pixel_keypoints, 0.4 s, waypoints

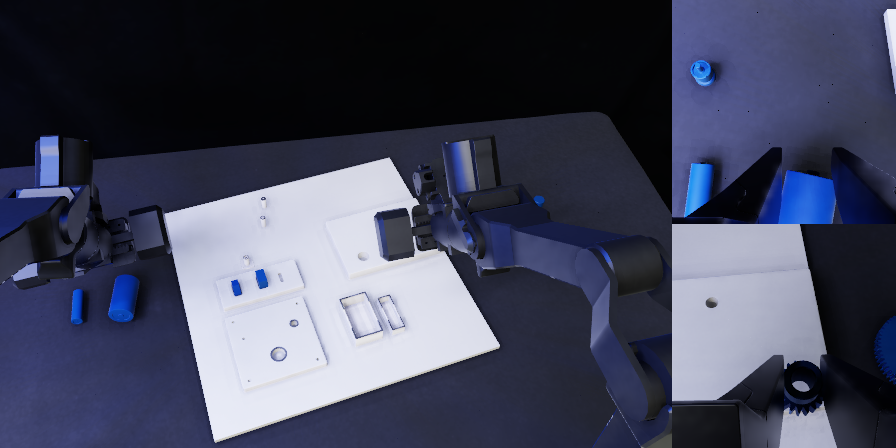R 133 -3 852, -16 -7 99, 97 -18 14, 12. L -307 39 826, -11 15 98, 96 -24 14, 20. Camera 734, -1 -65 -76

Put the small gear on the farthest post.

R533460543497464532509457533 L198534541244532536210541535
